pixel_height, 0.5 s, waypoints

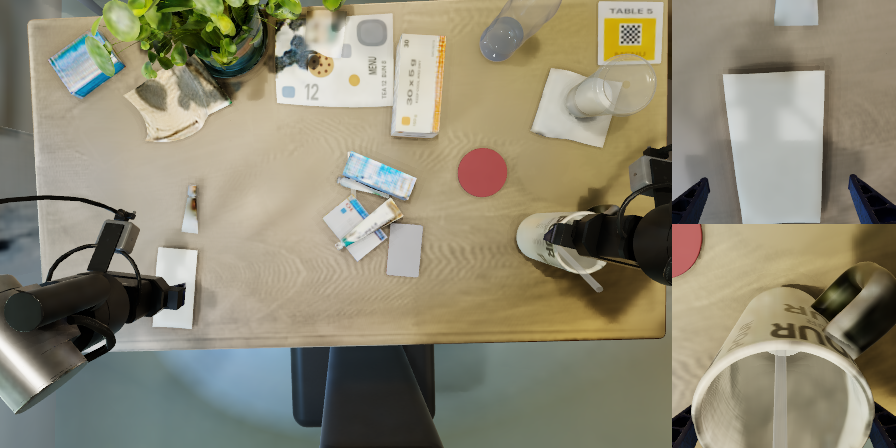R 351 562 -55, 0 100 -1, 97 0 -22, 90. L -317 621 -129, 1 100 3, 99 -1 -11, 83. Camera 699, -2 100 -5, 100 2 0

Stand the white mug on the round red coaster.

R539192140502512500459 L158283078500500500501
